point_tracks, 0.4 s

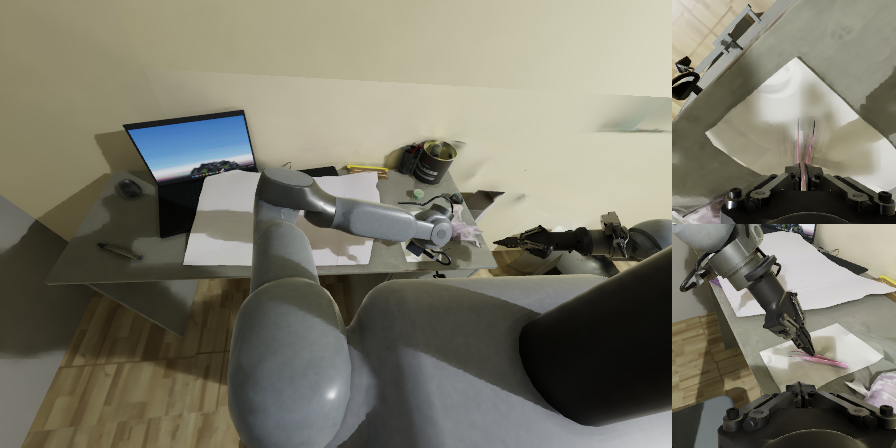R 467 55 729, -82 7 57, 34 -74 58, 0. L 298 44 875, 25 15 96, -79 -54 29, 7. Camera 726, 10 -59 -80
0: (550.2, 241.5, 0.662)
1: (496.5, 245.5, 0.724)
2: (496.3, 240.1, 0.735)
10: (424.3, 232.6, 0.760)
11: (417.9, 234.4, 0.879)
12: (424.7, 238.7, 0.871)

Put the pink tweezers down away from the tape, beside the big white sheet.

0: (550.2, 241.6, 0.662)
1: (496.6, 245.5, 0.723)
2: (496.3, 240.1, 0.735)
10: (425.4, 233.1, 0.759)
11: (418.9, 235.0, 0.877)
12: (425.6, 239.1, 0.870)
